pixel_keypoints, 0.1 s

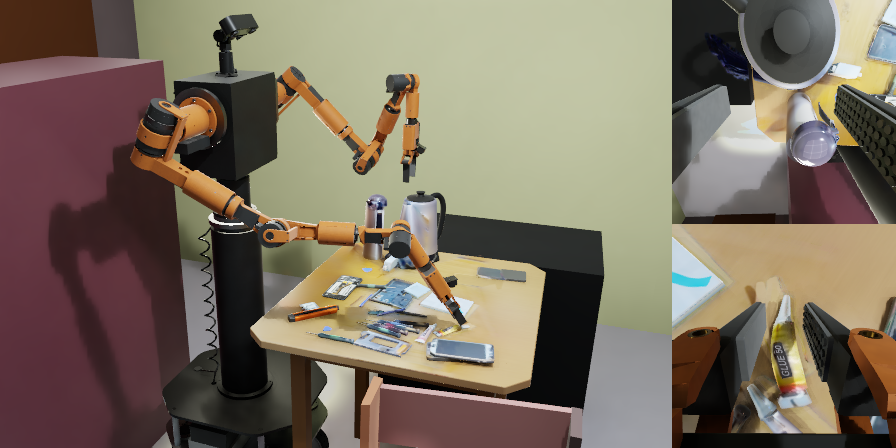R 336 254 1771, 53 74 42, 25 33 -91, 29. L 248 -152 2186, -1 95 32, -34 30 -89, 73. Camera 890, 0 -94 -34

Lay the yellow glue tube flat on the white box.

R600594502616633504625647500 L574381500
